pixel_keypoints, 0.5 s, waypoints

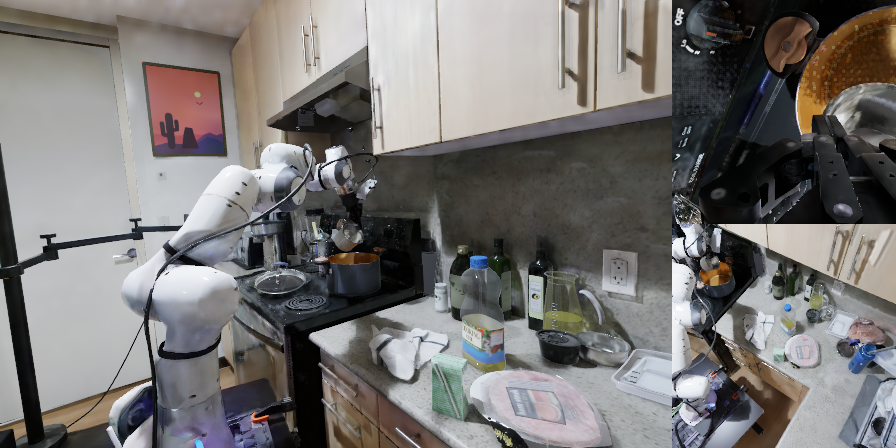R 94 11 1351, 30 86 42, -43 51 -74, 5. Camera 465, -7 -99 -10

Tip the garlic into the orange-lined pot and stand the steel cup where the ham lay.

R514498499522533501520535508
